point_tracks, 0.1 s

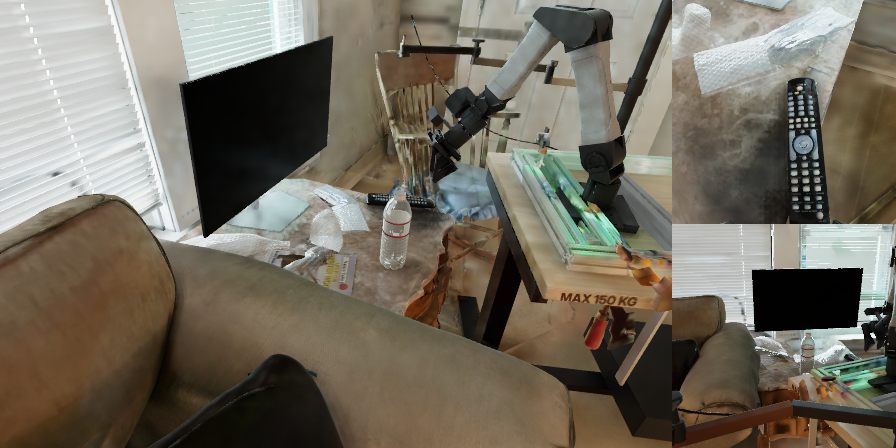R 288 -146 1160, -68 59 44, 10 -51 85, 73. Camera 638, 0 -84 -55
0: (469.3, 145.7, 1.107)
1: (437.0, 180.5, 1.120)
2: (433.6, 167.5, 1.199)

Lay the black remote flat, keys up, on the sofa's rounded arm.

0: (466.0, 146.5, 1.124)
1: (434.4, 181.1, 1.139)
2: (431.6, 167.7, 1.219)
